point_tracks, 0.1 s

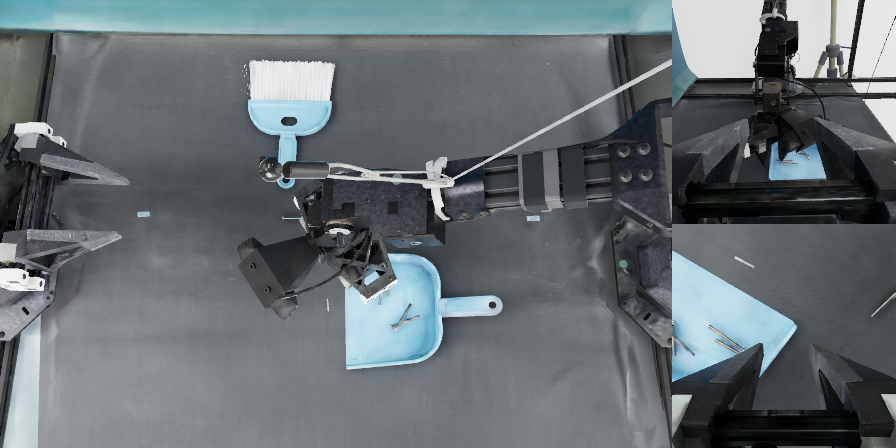R 12 37 776, 3 28 96, -56 -79 25, 34. L -209 -16 558, 100 0 -3, -1 95 -30, 48. Camera 815, -1 -28 -96
0: (343.9, 227.2, 0.661)
1: (357.6, 269.7, 0.769)
2: (333.9, 235.9, 0.783)
10: (-16.8, 206.5, 0.562)
11: (105.7, 242.2, 0.548)
12: (114.8, 172.8, 0.568)

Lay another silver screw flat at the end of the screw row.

0: (395.1, 266.9, 0.645)
1: (405.7, 299.3, 0.755)
2: (370.6, 273.8, 0.765)
10: (-16.8, 206.5, 0.562)
11: (105.8, 242.5, 0.548)
12: (114.9, 172.6, 0.568)
